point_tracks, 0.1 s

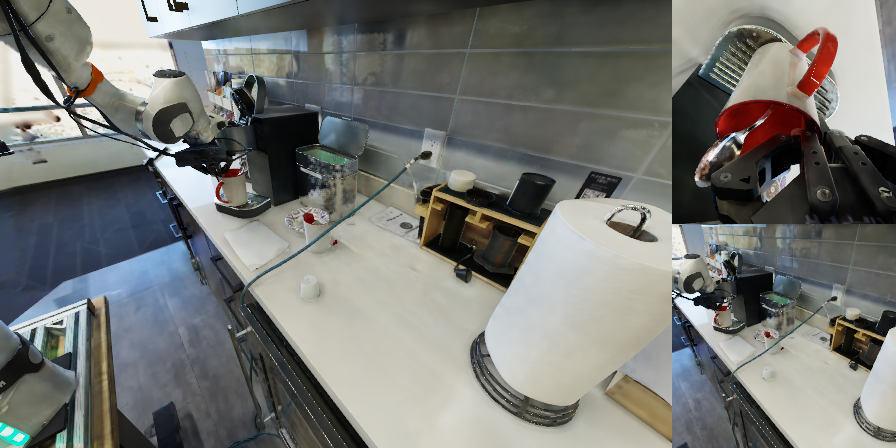R -401 -159 873, -3 56 83, -98 17 -14, 8. Camera 487, 1 -84 -54
0: (206.5, 150.2, 0.773)
1: (224.6, 177.5, 0.875)
2: (216.1, 178.7, 0.871)

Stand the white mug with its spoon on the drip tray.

0: (210.5, 146.2, 0.785)
1: (226.8, 173.2, 0.887)
2: (220.9, 173.9, 0.885)
